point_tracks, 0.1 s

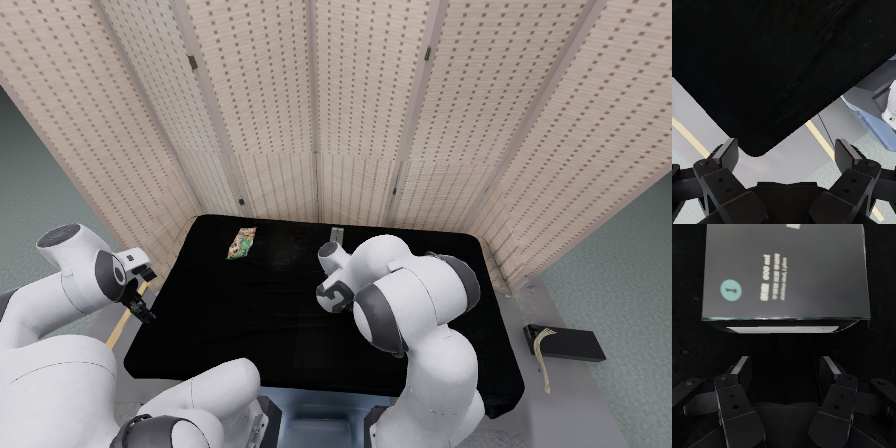R 78 302 1082, 32 68 66, -24 73 -64, 60. L -540 236 773, -3 66 75, 73 53 -43, 85. Camera 1067, 2 -65 -76
0: (346.9, 284.3, 1.002)
1: (357.7, 291.7, 1.107)
2: (353.8, 310.2, 1.056)
10: (119.8, 287.3, 0.682)
11: (152.1, 320.6, 0.750)
12: (135.8, 296.0, 0.795)

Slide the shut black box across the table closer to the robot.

0: (351.8, 285.8, 1.009)
1: (362.2, 292.9, 1.114)
2: (358.2, 311.2, 1.063)
10: (119.8, 287.2, 0.683)
11: (152.1, 320.5, 0.751)
12: (135.8, 296.0, 0.795)
